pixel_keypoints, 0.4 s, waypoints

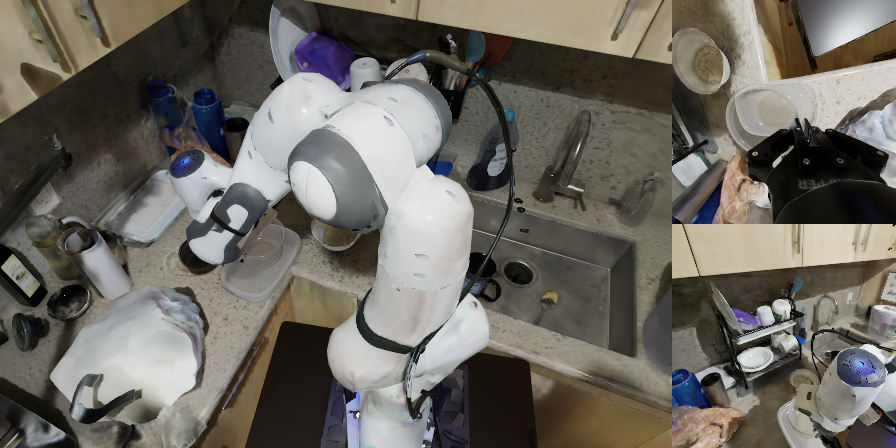R -229 75 1075, 10 54 84, -55 73 -40, 10. Camera 997, -1 -66 -75

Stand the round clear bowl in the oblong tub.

R392519532410551527405560531
